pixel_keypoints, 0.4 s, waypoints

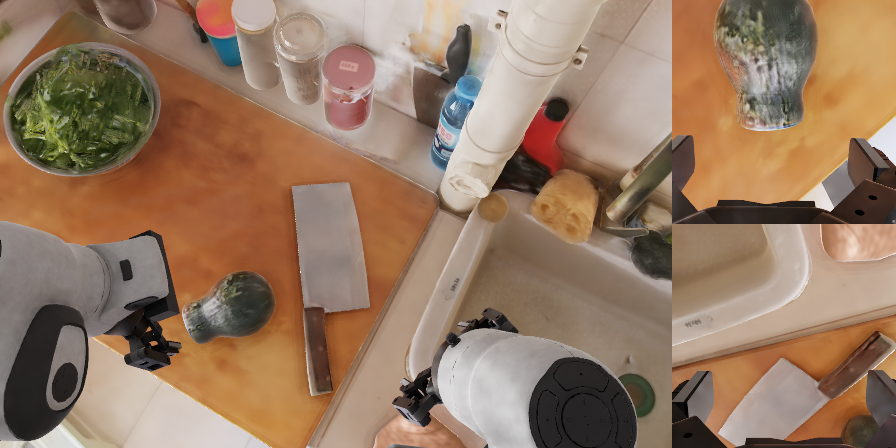R 116 154 694, -11 11 99, -73 67 -15, 85. L -220 115 778, 22 26 94, 31 90 -32, 85. Camera 940, 0 -35 -94

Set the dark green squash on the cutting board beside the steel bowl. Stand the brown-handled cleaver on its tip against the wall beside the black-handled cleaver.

R570734571586668556511731565 L296626542357697536335589535
